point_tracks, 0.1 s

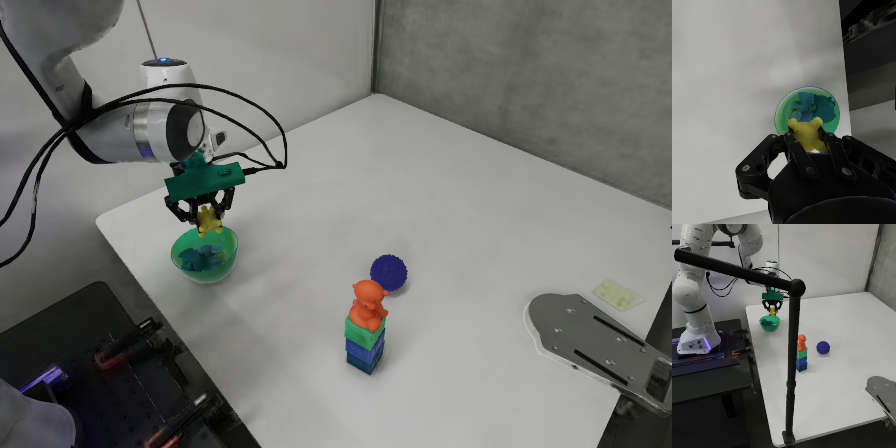R -278 1 812, -2 75 66, -89 29 -36, 40. Camera 705, 0 -73 -68
0: (196.3, 178.6, 0.733)
1: (222.6, 220.4, 0.822)
2: (195.0, 228.4, 0.801)

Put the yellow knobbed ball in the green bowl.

0: (197.8, 188.4, 0.749)
1: (215.6, 229.7, 0.835)
2: (206.6, 232.4, 0.828)
